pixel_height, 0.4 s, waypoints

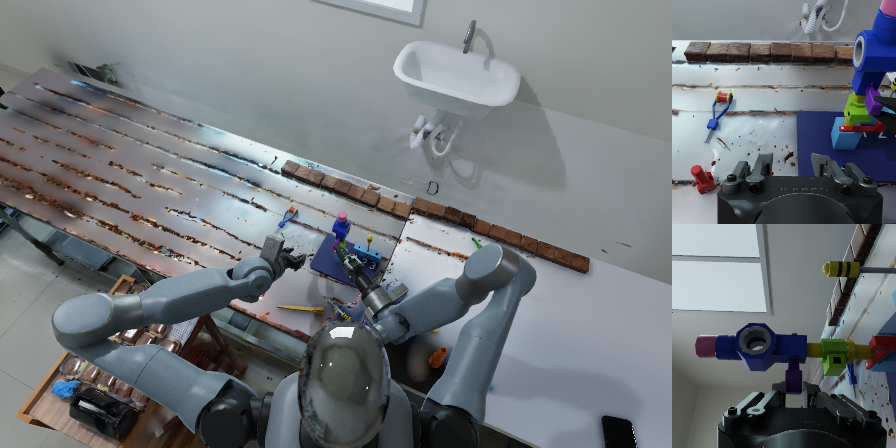R 21 1076 647, -55 0 84, 1 100 1, 19. L -97 1098 639, 30 71 64, 91 0 -42, 43. Camera 1229, 1 83 56, 100 -2 0

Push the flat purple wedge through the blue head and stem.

R337247152500501500513 L299253130500500500501
